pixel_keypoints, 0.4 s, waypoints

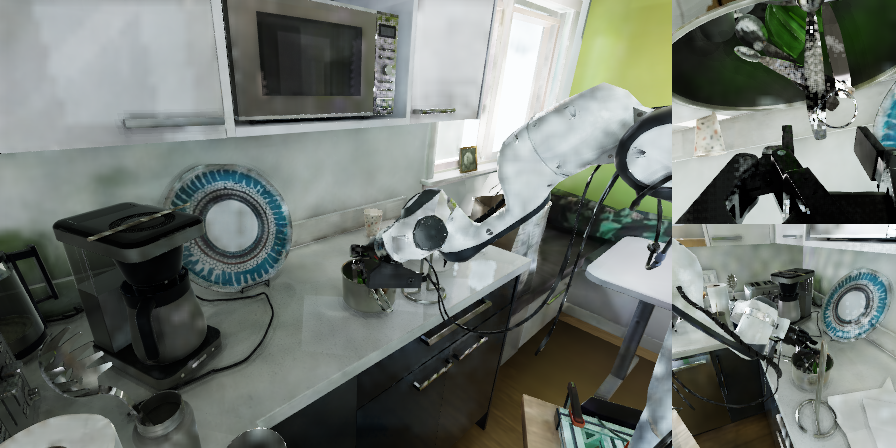R 79 89 946, -31 22 93, -95 -6 -31, 50. Camera 574, 0 -93 -36

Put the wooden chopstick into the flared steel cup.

R546533489540543492515541489
